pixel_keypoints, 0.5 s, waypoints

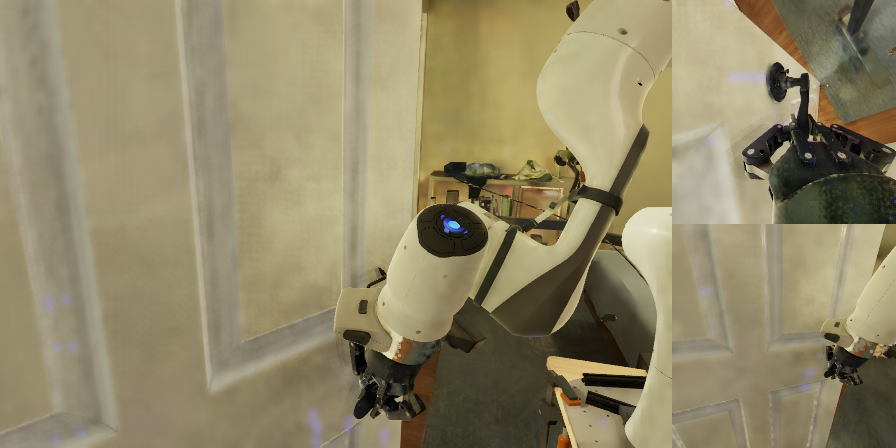R 53 263 637, -18 75 63, 58 60 -55, 23. Camera 548, 0 -97 -26

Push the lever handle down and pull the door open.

R585720405554782407563802424
